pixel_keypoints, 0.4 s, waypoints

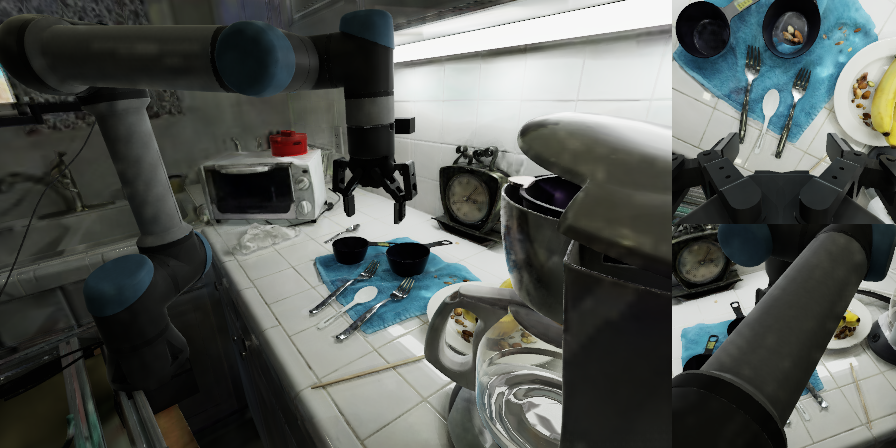R 65 -15 581, 8 92 38, 85 14 -51, 85. Camera 402, -8 -92 -39

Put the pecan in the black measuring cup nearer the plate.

done
